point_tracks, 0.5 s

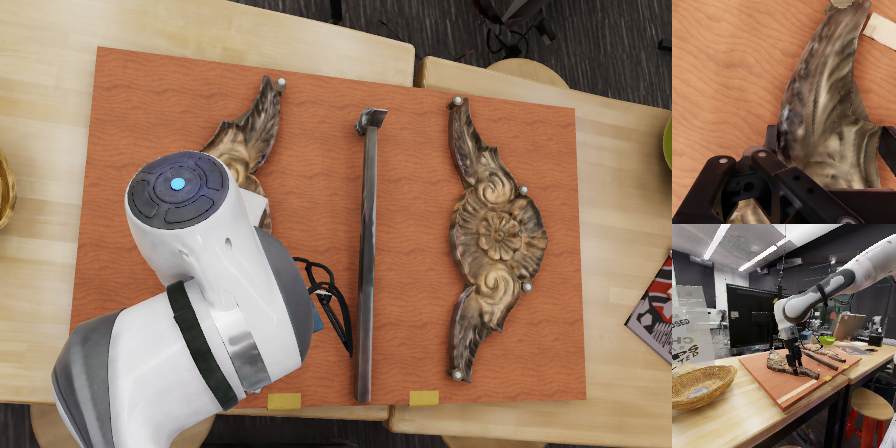R -139 118 656, -9 42 90, -88 39 -27, 76. Camera 732, 24 -13 -96
0: (217.0, 286.5, 0.548)
1: (262.6, 299.3, 0.669)
2: (193.1, 331.6, 0.643)

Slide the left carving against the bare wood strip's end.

0: (212.7, 287.4, 0.546)
1: (244.8, 307.0, 0.662)
2: (203.9, 326.0, 0.646)
